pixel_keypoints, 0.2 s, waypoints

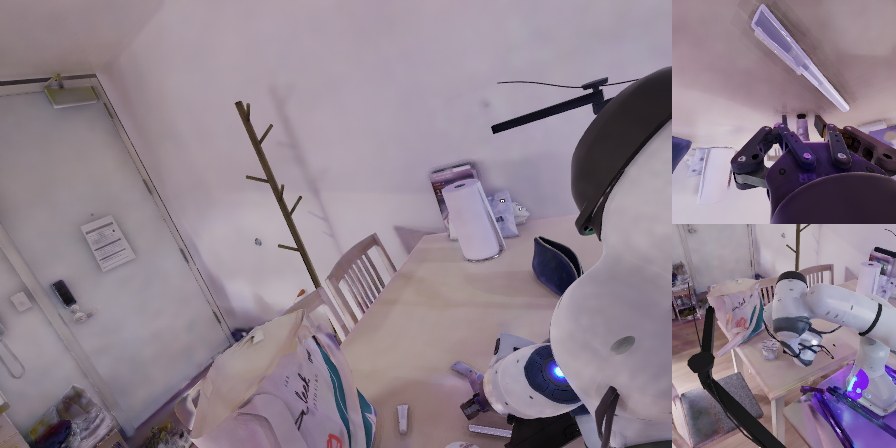R 306 367 711, 9 53 84, -90 40 -16, 50. Camera 624, -36 -90 -23

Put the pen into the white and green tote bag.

R664751497660748498629774497
